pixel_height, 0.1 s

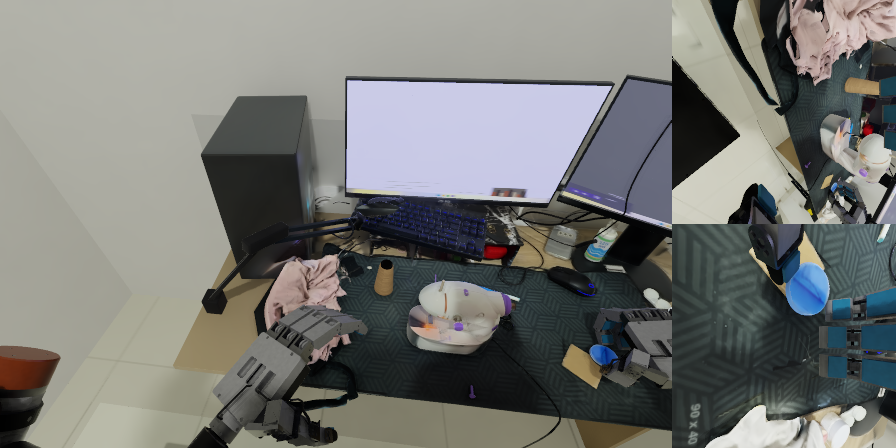R 600 700 336, 12 99 7, -59 13 -80, 40, tips -99 -61 139, -107 -122 140, -73 -127 132, -48 -144 129. L -22 589 216, 42 91 0, 10 -5 99, 145, tips -105 36 147, -158 206 126, -127 221 126, -95 235 127. Base. Camera 744, -1 66 75, 100 1 0

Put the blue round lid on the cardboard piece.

R597360039498505501499t500499500i500500500m500500500r500500500 L328396155500500500499t500500500m500500500r500500500 B500500500
